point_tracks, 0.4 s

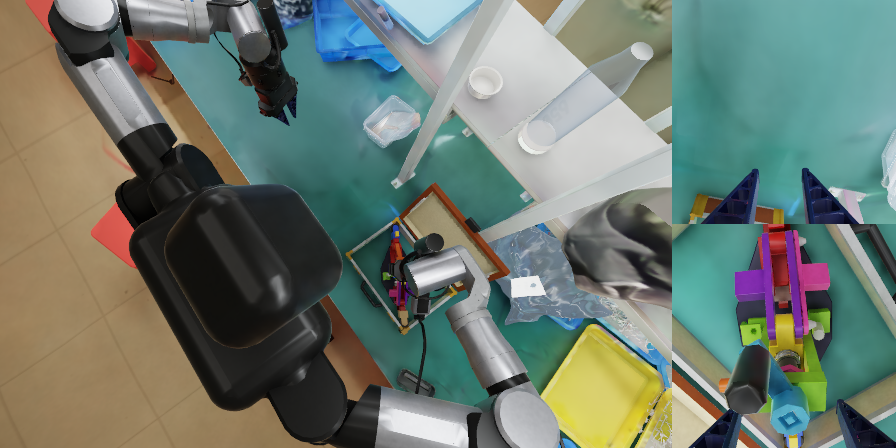R 199 131 884, 1 22 98, -100 0 1, 59. L -131 -300 897, 14 32 94, 58 -79 19, 29. Camera 1044, 0 -23 -97
0: (417.3, 266.8, 0.767)
1: (421.1, 270.7, 0.884)
2: (392.9, 270.5, 0.885)
10: (276.6, 88.3, 0.784)
11: (295.2, 112.6, 0.901)
12: (284.9, 125.1, 0.892)

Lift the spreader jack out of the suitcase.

0: (416.5, 268.1, 0.775)
1: (420.2, 271.4, 0.892)
2: (392.0, 272.0, 0.892)
10: (276.7, 88.3, 0.784)
11: (295.4, 112.6, 0.901)
12: (284.9, 125.2, 0.892)
